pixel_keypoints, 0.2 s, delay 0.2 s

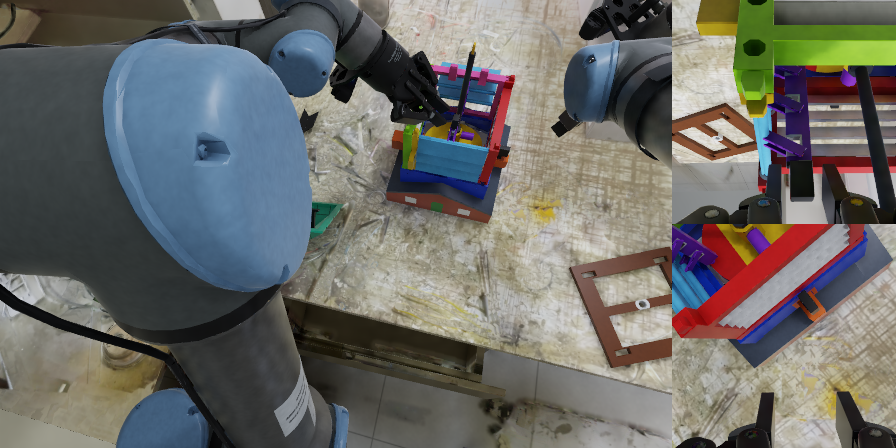R 369 -159 697, -19 31 93, 82 -47 32, 33. L 175 -187 744, 76 44 48, 30 -89 34, 23. Camera 885, -13 -40 -91

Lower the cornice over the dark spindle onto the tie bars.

R805306509733383507750362506 L550264485602313489596347488
